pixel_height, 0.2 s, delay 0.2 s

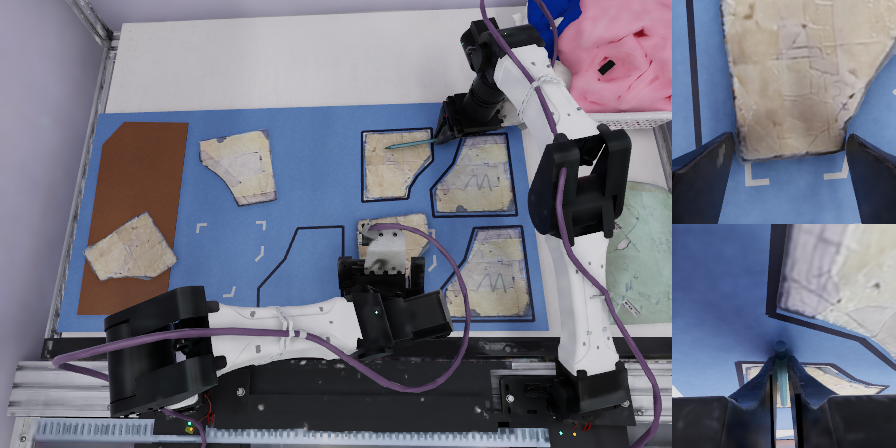R 154 832 466, -14 99 -3, 15 -1 -99, 6. L 26 813 174, 4 72 69, 100 -4 -2, 77. Camera 849, -6 94 33, 100 7 0

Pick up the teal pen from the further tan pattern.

R444137019500500500494 L382286036499501501493
